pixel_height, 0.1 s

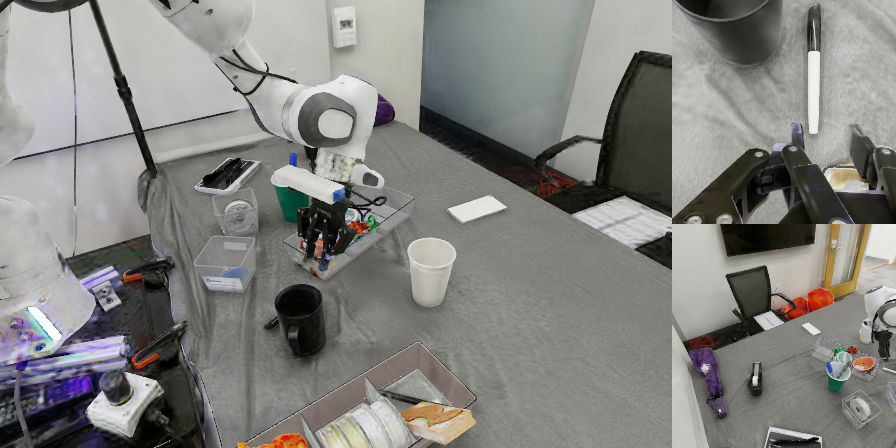R -74 537 654, -29 90 -32, -74 0 67, 39. Camera 617, -4 57 82, 100 6 0

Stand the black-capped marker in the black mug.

R313273055500500500501
